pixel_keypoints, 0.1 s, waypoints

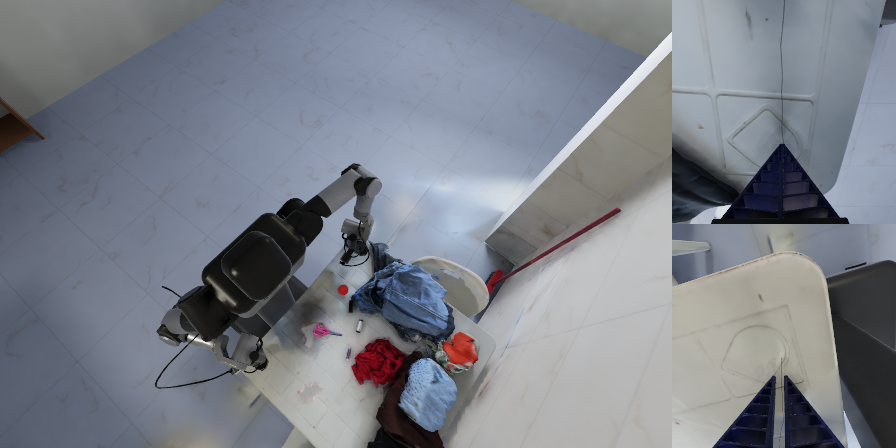R -319 576 1462, 0 45 89, -57 -73 38, 11. L 98 142 1689, 0 45 89, -81 -53 26, 0. Camera 1597, 0 -45 -89

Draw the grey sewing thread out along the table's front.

R422691503429699505427693502 L521528500519541499520542501
